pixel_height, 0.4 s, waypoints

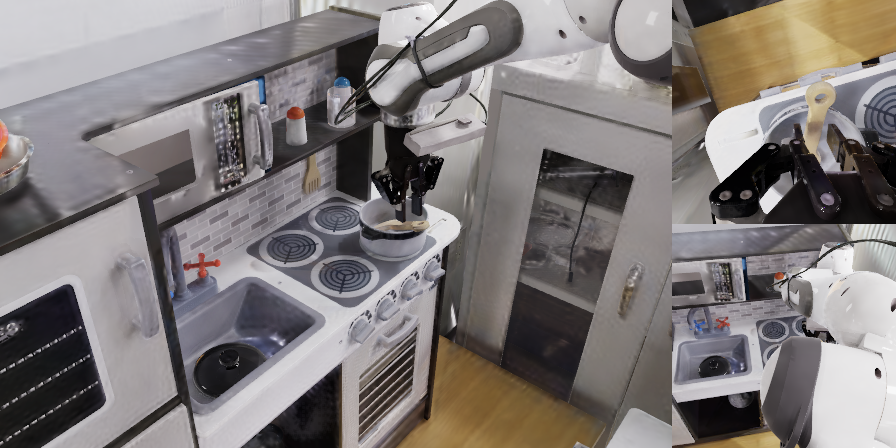R 122 584 940, 6 99 -8, -84 1 -54, 31. Camera 737, 0 54 84, 100 1 0

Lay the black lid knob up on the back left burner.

R386206188510489508505
